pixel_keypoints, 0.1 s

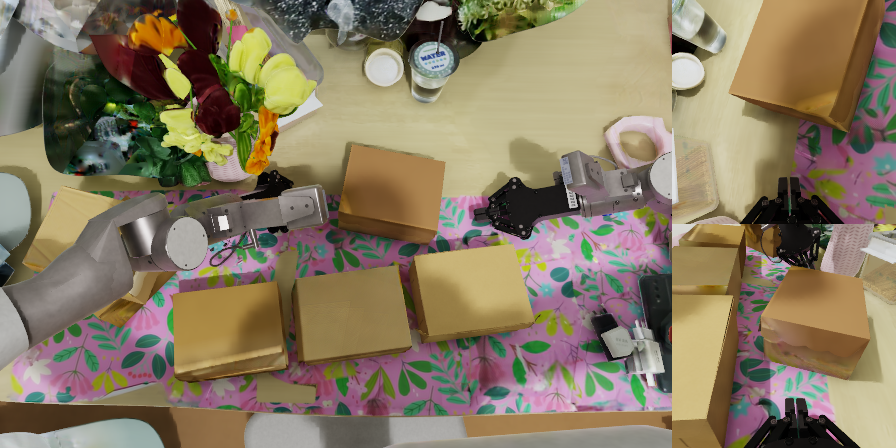R 216 -13 858, -92 18 36, -7 -95 30, 2. L -57 -43 857, 54 -22 81, 19 97 14, 2. Camera 823, 0 -36 -93

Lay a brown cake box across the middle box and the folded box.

R727467501644502500642477501 L410481498466470498462444497
